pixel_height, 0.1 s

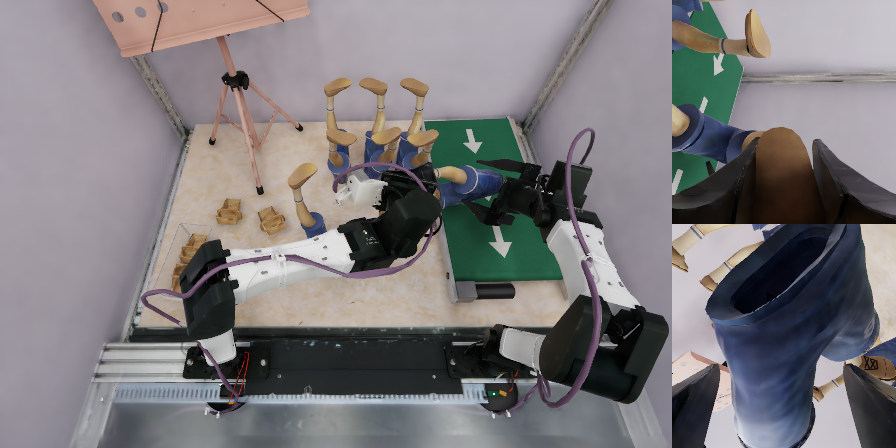R 297 645 470, -43 49 76, -26 73 -63, 93. L 150 551 427, 15 14 98, 16 -98 12, 35. Camera 860, -3 87 50, 100 4 0

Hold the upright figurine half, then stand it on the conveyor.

R479180218503503496500 L421173310500500500465
